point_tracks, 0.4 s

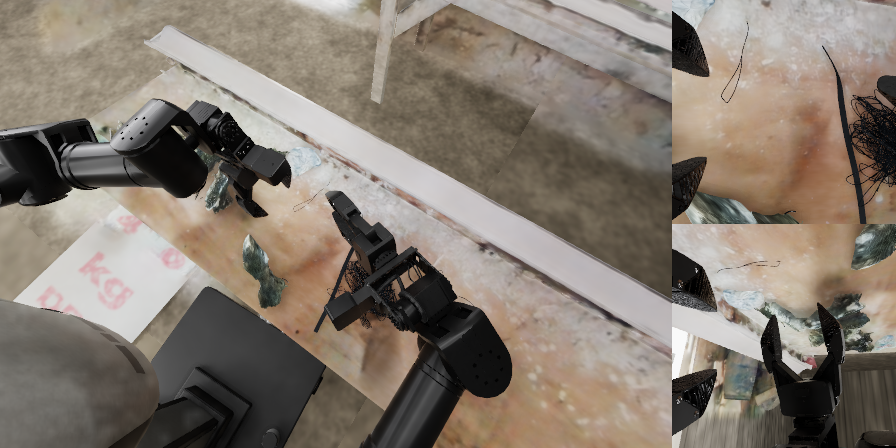R -7 -38 613, -53 -59 60, -21 -60 -77, 55. L -136 -54 723, 28 44 85, -56 79 -23, 75. Camera 755, -1 -36 -93
0: (368.8, 243.5, 0.540)
1: (336.4, 216.7, 0.642)
2: (328.2, 192.0, 0.583)
10: (251.0, 170.1, 0.621)
11: (264.8, 216.9, 0.712)
12: (289.6, 184.9, 0.734)

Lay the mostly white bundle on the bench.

0: (368.8, 243.5, 0.540)
1: (336.5, 216.9, 0.642)
2: (328.2, 191.9, 0.583)
10: (242.7, 118.1, 0.667)
11: (261.0, 166.3, 0.763)
12: (270.8, 133.0, 0.792)
